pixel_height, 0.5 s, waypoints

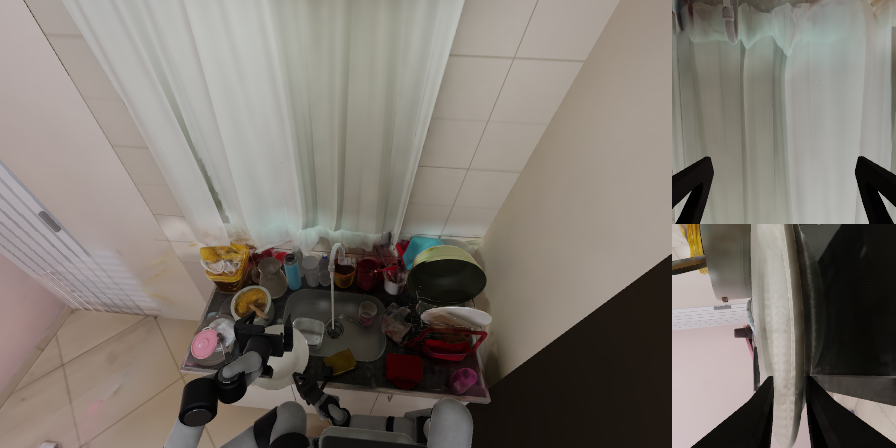R -129 1230 358, -71 25 65, 19 97 -17, 20. L -151 722 351, 9 35 93, -100 1 9, 89. Camera 1277, 1 73 68, 100 -2 0

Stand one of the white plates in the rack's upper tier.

R296377046499501500480 L271317555500500500499
